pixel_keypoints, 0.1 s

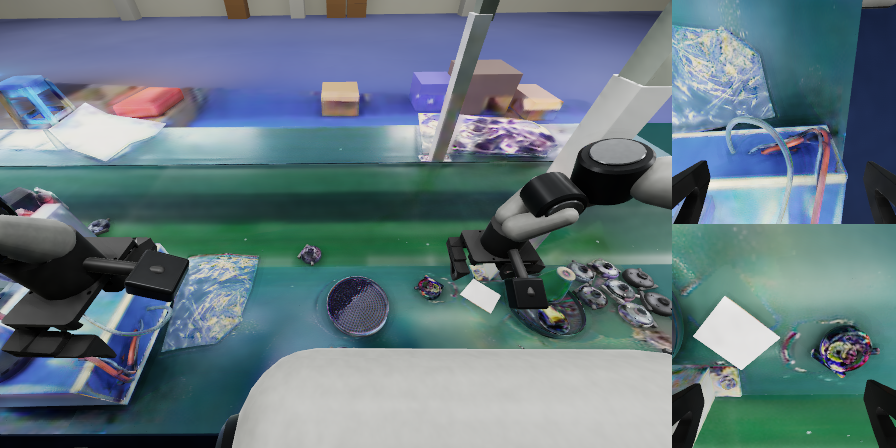R 269 94 486, 4 68 73, -100 2 3, 89. L -263 114 327, 2 70 72, -2 72 -70, 89. Base. Camera 528, -1 -69 -72

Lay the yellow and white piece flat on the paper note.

R687529474685587483626588483 L218549500
